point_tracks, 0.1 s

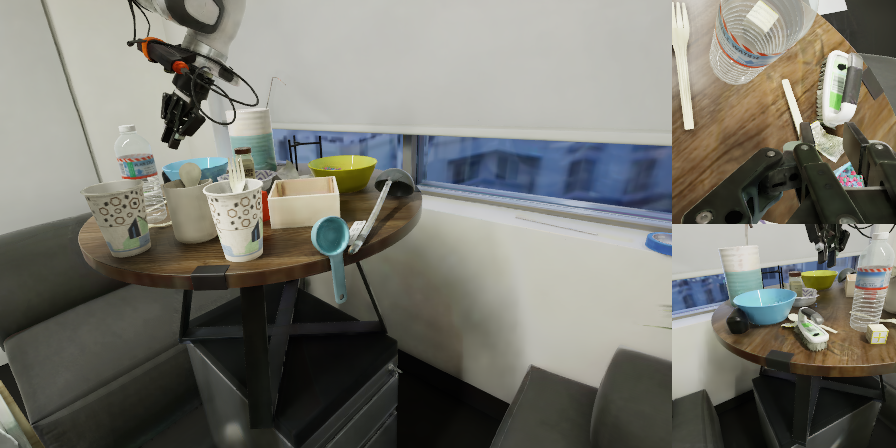R -370 -186 765, -47 85 24, -73 -53 44, 28. Camera 246, -5 -93 -37
0: (190.2, 89.9, 0.736)
1: (176.2, 145.2, 0.754)
2: (165.1, 136.1, 0.776)

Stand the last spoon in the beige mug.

0: (188.9, 122.0, 0.783)
1: (167.8, 171.2, 0.780)
2: (160.2, 163.6, 0.807)
